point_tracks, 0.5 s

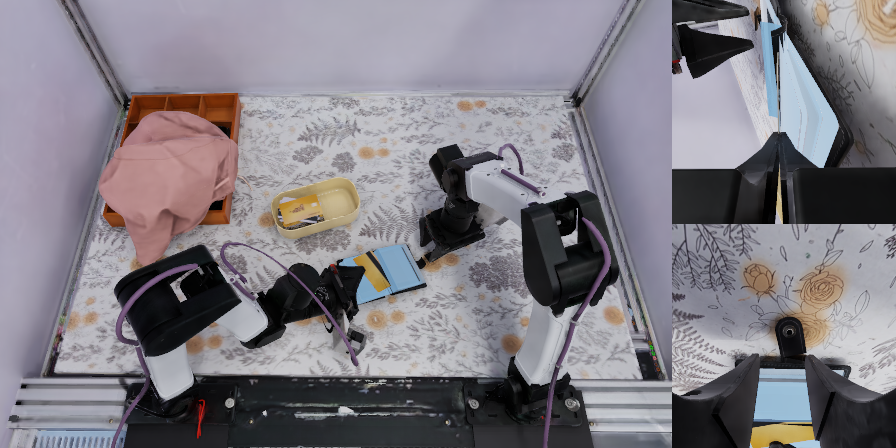R 197 51 1041, 2 50 86, 40 79 -47, 35. L 48 99 998, 85 -11 51, -35 60 72, 0. Camera 964, -2 -50 -87
0: (441.2, 219.0, 0.937)
1: (425.4, 238.2, 1.054)
2: (438.4, 260.0, 1.028)
10: (306.8, 284.5, 0.936)
11: (358.5, 276.7, 1.005)
12: (362.4, 271.2, 0.990)

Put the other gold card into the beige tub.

0: (441.2, 227.3, 0.955)
1: (425.7, 245.8, 1.071)
2: (439.2, 267.4, 1.044)
10: (306.1, 285.5, 0.937)
11: (357.7, 277.6, 1.006)
12: (361.6, 272.2, 0.992)
